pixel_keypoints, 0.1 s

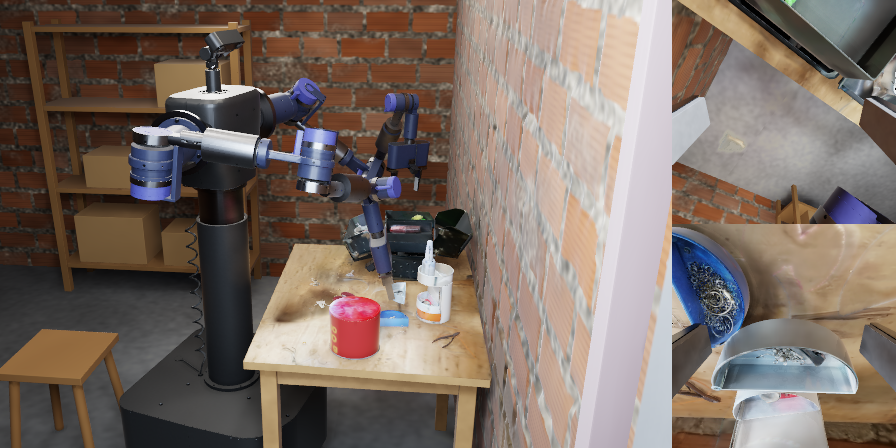R 160 189 1897, 24 92 31, 6 -33 94, 88. L 247 -126 2307, -5 93 36, -88 13 -46, 90. Camera 909, 0 -94 -34

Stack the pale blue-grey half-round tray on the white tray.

R552544490566609495560586491 L572399500556450500581445500
